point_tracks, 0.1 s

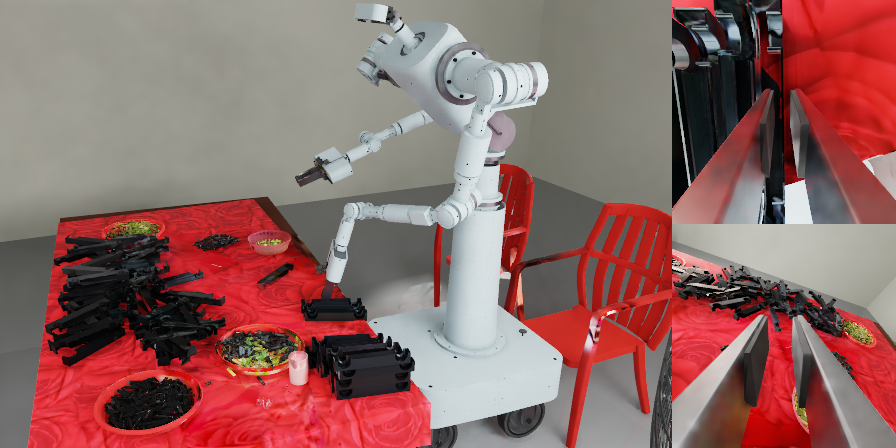R -127 -158 2266, -88 44 -18, -43 -56 71, 18. L -33 237 2053, -26 91 33, -2 -35 94, 12. Camera 964, 0 -94 -34
0: (330.0, 166.3, 2.288)
1: (302.8, 183.1, 2.252)
2: (298.7, 177.7, 2.279)
10: (335.4, 264.0, 2.014)
11: (325.9, 294.2, 2.068)
12: (325.9, 298.7, 2.038)

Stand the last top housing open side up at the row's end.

0: (329.9, 166.3, 2.288)
1: (302.7, 182.9, 2.253)
2: (298.8, 177.7, 2.279)
10: (335.5, 260.6, 2.009)
11: (325.9, 291.1, 2.064)
12: (325.8, 295.3, 2.034)
